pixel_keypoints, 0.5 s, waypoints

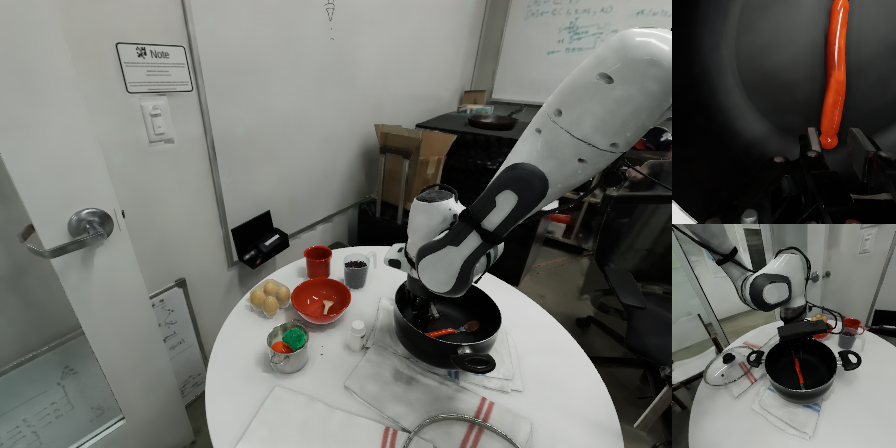R 199 241 783, 5 87 49, 29 46 -84, 27. Camera 631, 1 -89 -46

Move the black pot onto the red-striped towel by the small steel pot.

R611522452598581449606598453
